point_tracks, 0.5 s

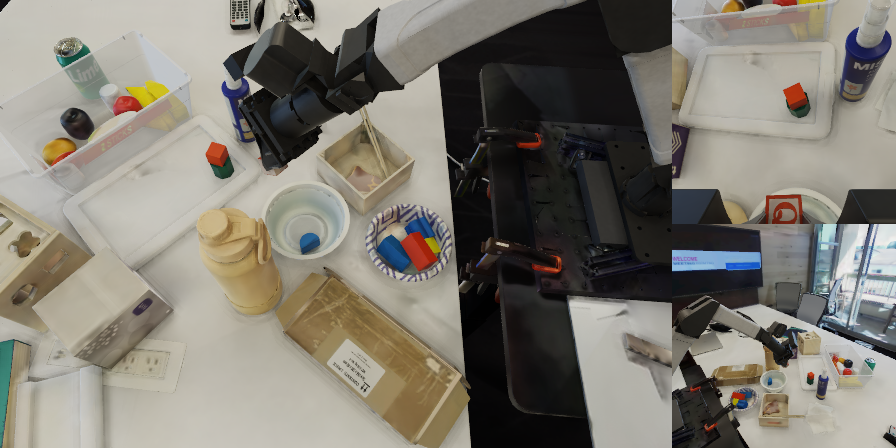R -95 -97 666, -60 13 79, 60 -58 55, 25. Camera 723, 0 -45 -89
0: (319.0, 139.4, 0.571)
1: (264.8, 168.8, 0.654)
2: (284.4, 154.2, 0.679)

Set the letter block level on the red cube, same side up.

0: (293.1, 124.8, 0.611)
1: (241.6, 142.6, 0.690)
2: (248.4, 134.5, 0.700)
